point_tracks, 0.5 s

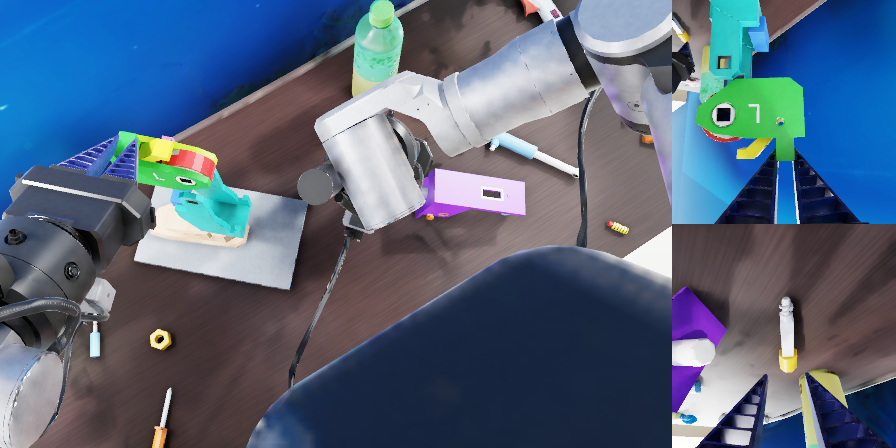R 73 -112 904, 14 -11 98, -94 -33 10, 39. L -210 -76 638, 16 -61 77, -98 -19 6, 16. Camera 878, 0 -29 -96
0: (382.0, 142.7, 0.786)
1: (407.8, 151.0, 0.902)
2: (367.9, 137.6, 0.907)
10: (65.1, 220.9, 0.545)
11: (106.8, 143.9, 0.639)
12: (141.7, 150.5, 0.637)

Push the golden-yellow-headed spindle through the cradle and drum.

0: (382.0, 142.7, 0.786)
1: (407.5, 150.9, 0.902)
2: (368.2, 137.7, 0.907)
10: (69.2, 224.2, 0.555)
11: (117.2, 149.5, 0.648)
12: (136.4, 153.1, 0.647)
